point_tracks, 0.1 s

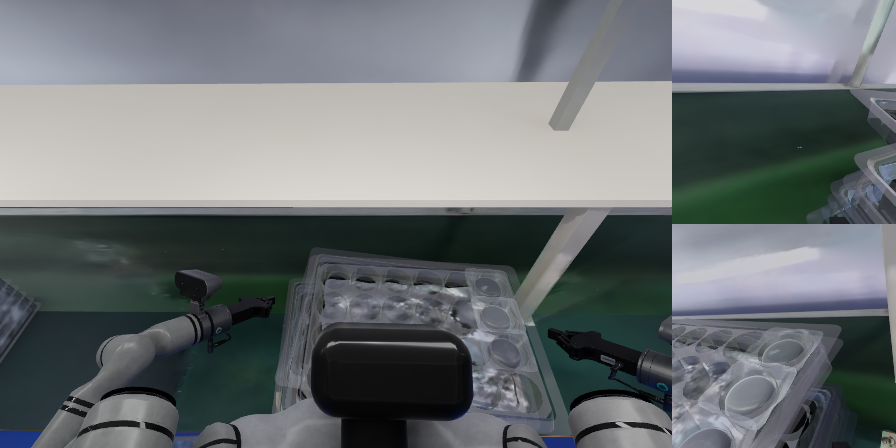R 431 218 649, -50 -9 86, 86 -14 48, 0. L -155 182 781, 56 -7 83, 83 12 -55, 0. Camera 838, -1 -69 -72
0: (631.5, 361.6, 0.545)
1: (551.3, 335.8, 0.644)
2: (556.8, 332.7, 0.654)
10: (229.1, 315.6, 0.682)
11: (273.8, 301.5, 0.776)
12: (267.7, 299.4, 0.787)

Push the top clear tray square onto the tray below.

0: (630.5, 359.9, 0.546)
1: (549.8, 335.0, 0.643)
2: (555.0, 332.0, 0.653)
10: (227.6, 315.7, 0.675)
11: (274.2, 302.3, 0.766)
12: (268.3, 300.2, 0.778)
